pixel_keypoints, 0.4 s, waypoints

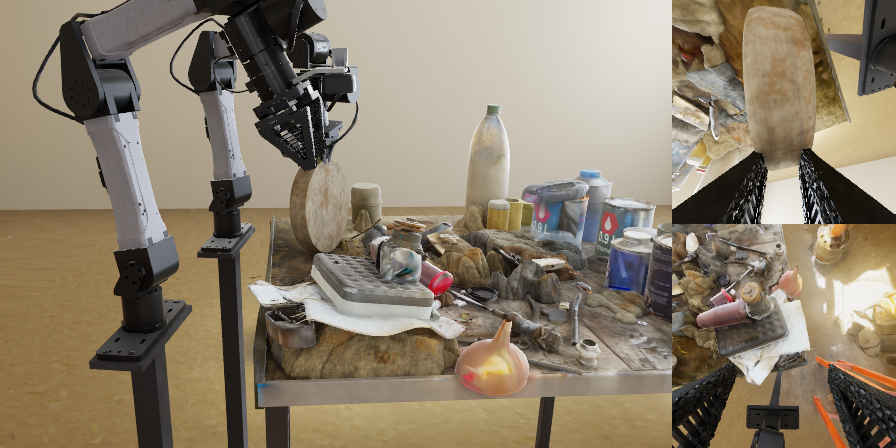R -31 -94 810, 45 86 22, -11 30 -95, 94. L -35 -132 1309, 10 86 50, -86 -17 47, 29. Camera 442, 1 -96 -28

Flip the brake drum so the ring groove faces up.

R434273500 L472349447489415461494420467
